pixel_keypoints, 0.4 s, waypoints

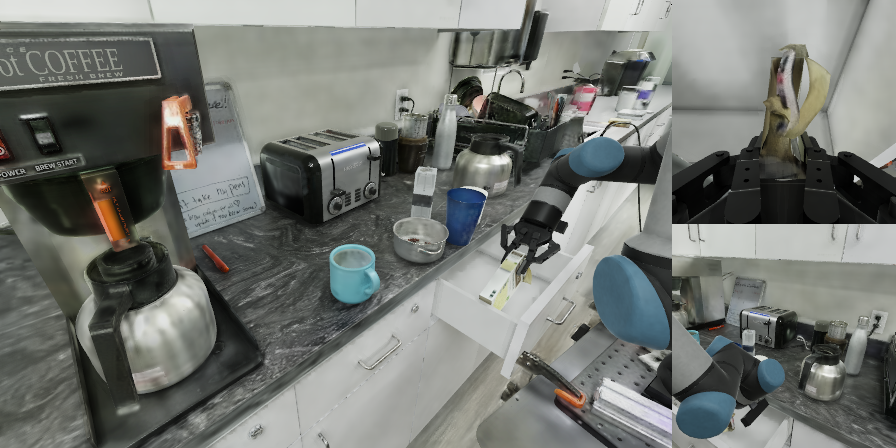R 427 97 775, -50 87 -1, 65 36 -66, 28. Camera 425, -2 -87 -49

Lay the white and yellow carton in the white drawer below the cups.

R699507517664562520687578515
